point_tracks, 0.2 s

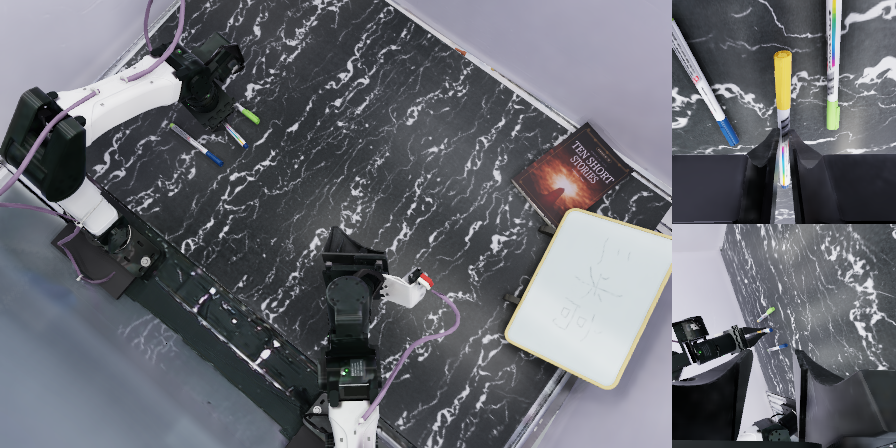R 10 31 910, 15 -73 67, 15 69 71, 39. L -231 -210 1100, -9 -1 100, 73 -68 6, 9. Camera 1101, 0 -17 -99
0: (330.9, 301.5, 0.830)
1: (339.7, 230.6, 0.889)
2: (344.7, 254.1, 0.931)
10: (214.0, 108.3, 0.981)
11: (227.2, 115.7, 1.101)
12: (216.6, 125.1, 1.099)

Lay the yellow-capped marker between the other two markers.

0: (330.8, 301.5, 0.830)
1: (339.5, 230.6, 0.889)
2: (344.5, 254.1, 0.932)
10: (213.4, 110.0, 1.003)
11: (215.3, 116.4, 1.121)
12: (208.7, 123.4, 1.118)
